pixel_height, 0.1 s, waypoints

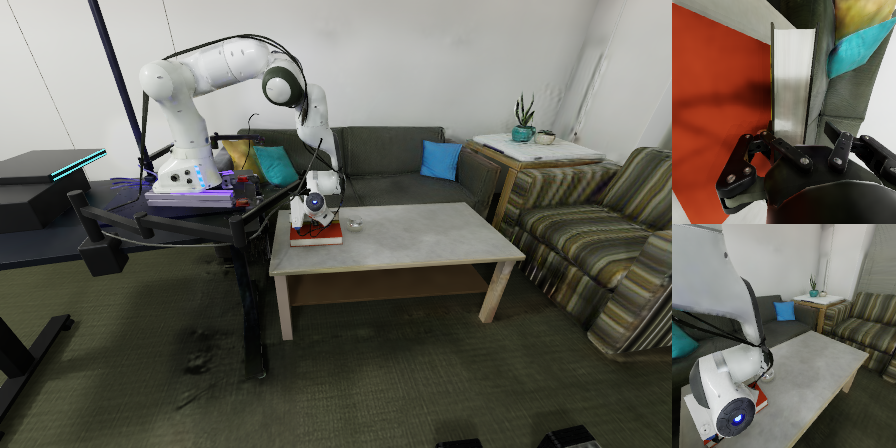R -105 652 1235, -9 58 81, -6 -82 58, 89. Camera 744, 0 50 87, 100 0 0

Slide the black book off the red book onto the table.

R314211091496502500500
